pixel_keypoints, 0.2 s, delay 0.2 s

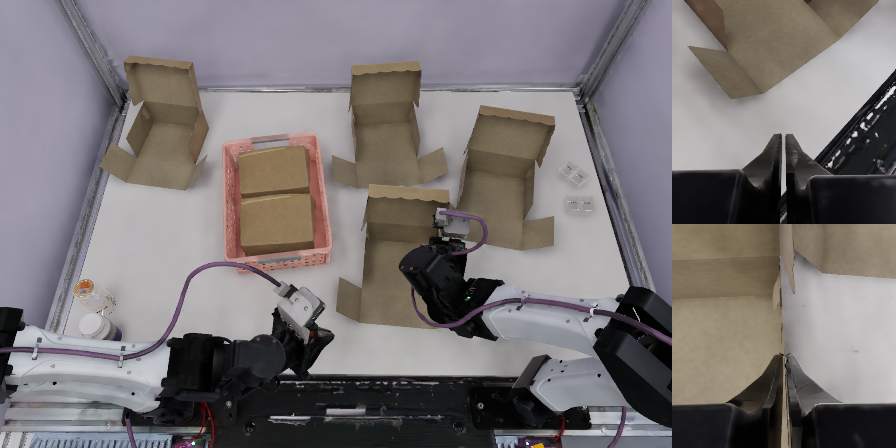R 195 70 985, 13 -49 86, 99 9 -10, 3. L -16 186 862, 72 -33 62, 68 51 -52, 2. Camera 956, -2 -50 -87

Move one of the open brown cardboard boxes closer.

R604612502595554502603555503 L434719500496672498485658501
